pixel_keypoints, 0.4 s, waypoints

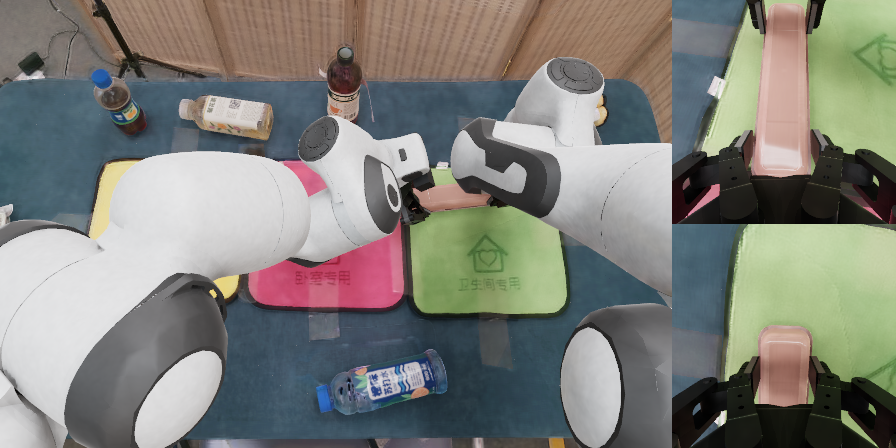R 293 -69 885, -1 36 93, 16 92 -35, 42. L 158 -48 890, 56 20 81, 17 92 -35, 50. Camera 836, 1 -36 -93

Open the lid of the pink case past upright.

R679408495652439490655455507 L553436500584473508580452492
